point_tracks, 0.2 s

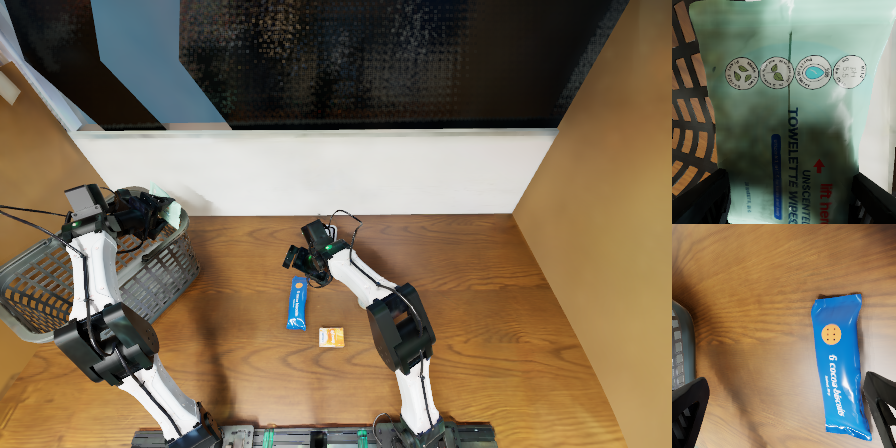R -113 142 895, -52 31 80, 81 48 34, 96. L -465 -36 802, 33 -29 90, 43 -80 -42, 65. Camera 916, 0 -64 -77
0: (317.6, 262.1, 0.799)
1: (282.7, 261.9, 0.875)
2: (315.0, 277.9, 0.915)
10: (124.2, 223.8, 0.694)
11: (170.0, 198.2, 0.784)
12: (164.2, 223.2, 0.819)

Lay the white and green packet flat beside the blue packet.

0: (331.5, 250.8, 0.780)
1: (286.3, 244.0, 0.817)
2: (309.9, 269.4, 0.877)
10: (148.4, 223.4, 0.667)
11: (195.7, 194.2, 0.735)
12: (196.9, 217.5, 0.777)
